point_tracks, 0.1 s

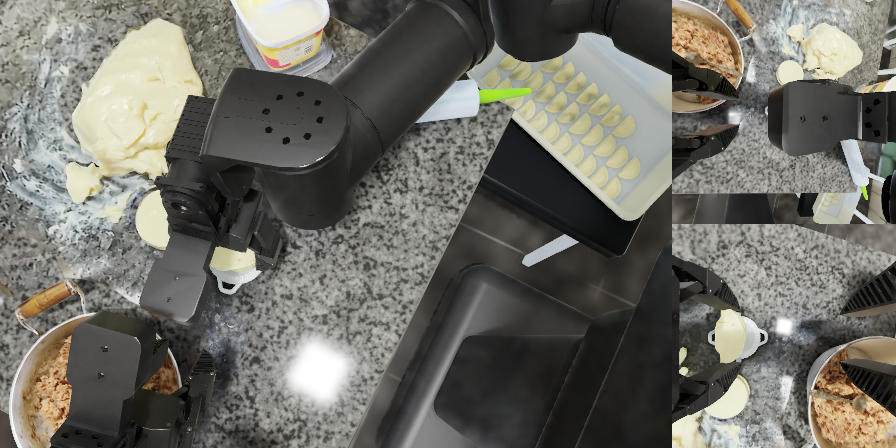R -125 35 700, -5 39 92, -97 -24 5, 70. L -157 138 594, 11 -27 96, 97 24 -4, 35. Camera 752, 0 -19 -98
0: (216.9, 212.3, 0.589)
1: (267.0, 262.2, 0.697)
2: (194.8, 244.1, 0.702)
10: (127.5, 431.8, 0.479)
11: (207.0, 366.9, 0.592)
12: (154.6, 353.0, 0.595)

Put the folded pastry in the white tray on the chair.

0: (219.3, 208.4, 0.587)
1: (267.7, 258.5, 0.695)
2: (197.6, 241.2, 0.699)
10: (127.7, 431.7, 0.478)
11: (207.5, 367.0, 0.592)
12: (154.1, 352.9, 0.595)
